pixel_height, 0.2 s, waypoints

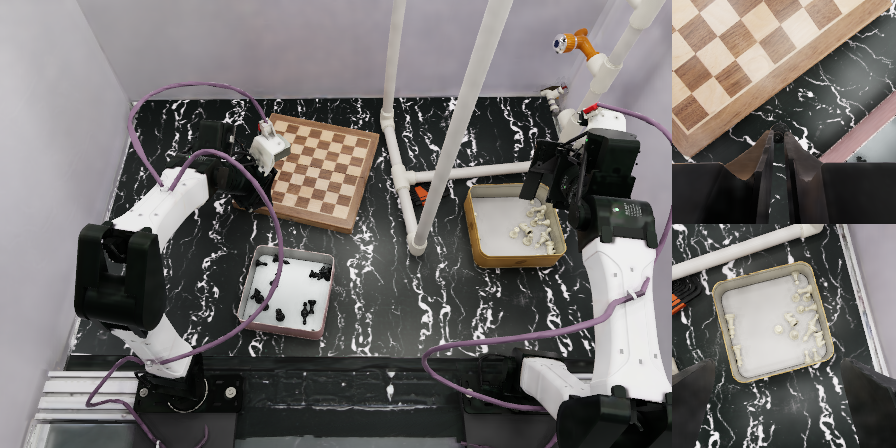R 381 693 480, 21 59 78, 97 -3 -23, 92. L -149 847 561, 56 73 40, 61 -4 -79, 8. Camera 969, -1 86 51, 100 1 0

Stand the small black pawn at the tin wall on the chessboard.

R560186276 L257174125504480500492
